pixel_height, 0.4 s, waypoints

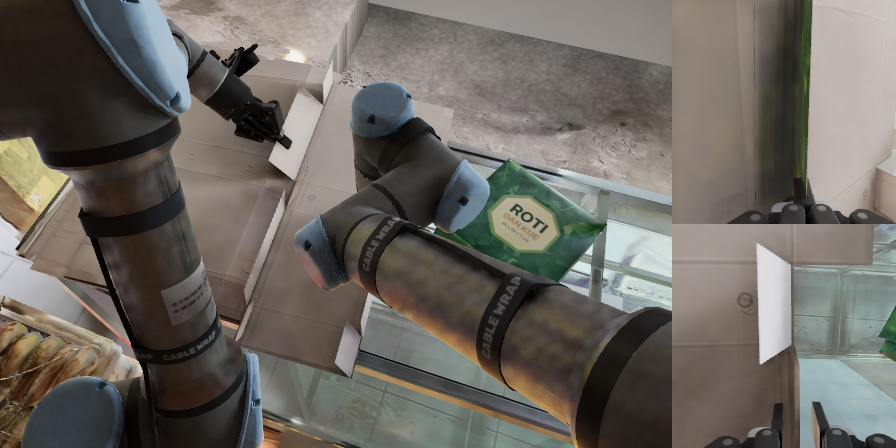R 78 754 422, 8 100 -2, 96 -9 -27, 23. L -102 769 648, 69 70 -19, 68 -71 -18, 2. Camera 811, 0 86 52, 100 0 0

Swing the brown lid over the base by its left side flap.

R385228095500500500499 L285141044500500500498
